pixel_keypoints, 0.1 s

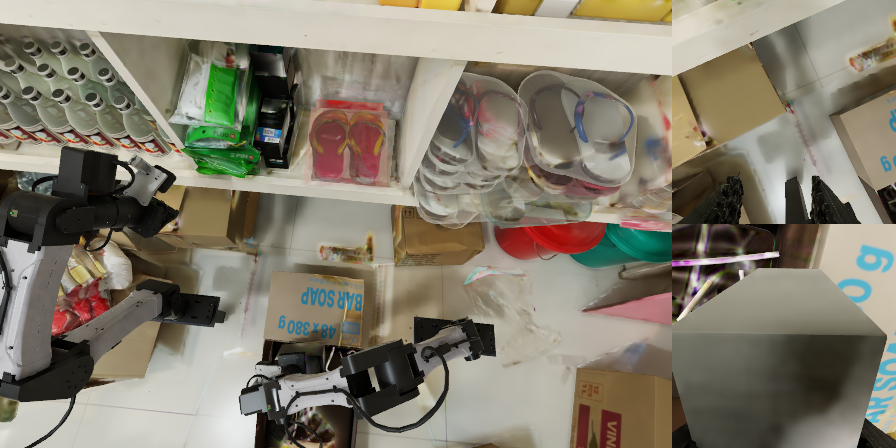R -109 386 889, 0 7 100, -8 -99 7, 47. L -360 -28 681, 21 -6 98, 86 48 -16, 35. Camera 1233, 1 -35 -94

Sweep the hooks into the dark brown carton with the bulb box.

R455736494461715496460704493 L283482500343490499321470501
